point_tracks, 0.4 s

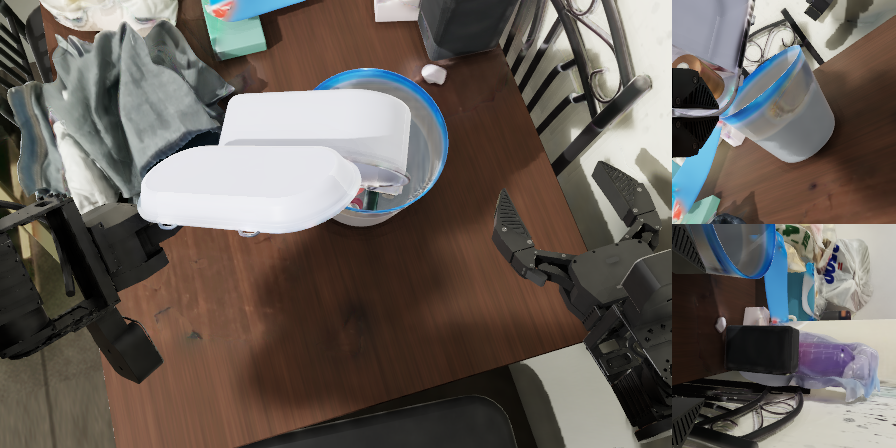R 229 -59 684, -28 -80 53, 96 -27 9, 108. L -102 -51 629, 63 -47 62, -72 -6 69, 6. Camera 777, 0 -30 -95
0: (596.8, 260.5, 0.621)
1: (488.7, 186.2, 0.679)
2: (595.5, 155.5, 0.690)
10: (139.0, 230.5, 0.555)
11: (228.3, 174.3, 0.638)
12: (244.1, 174.5, 0.620)

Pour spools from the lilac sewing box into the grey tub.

10: (109.2, 255.8, 0.540)
11: (209.4, 217.9, 0.632)
12: (220.6, 214.2, 0.618)
